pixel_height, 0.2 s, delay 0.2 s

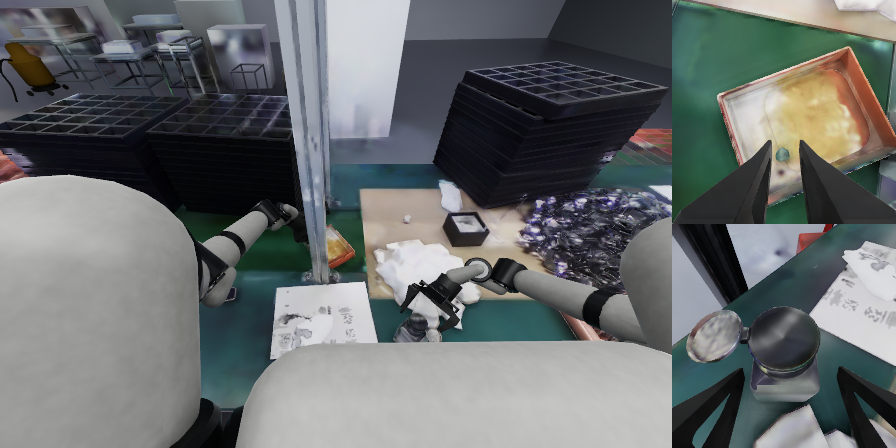R 199 592 236, -62 57 -54, -65 0 76, 84. L -63 607 529, 57 81 12, 21 -1 -98, 24. Base. Camera 650, 0 72 70, 100 1 0

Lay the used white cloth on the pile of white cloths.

R429308091503500495501 L305233068500499502501 B500500500
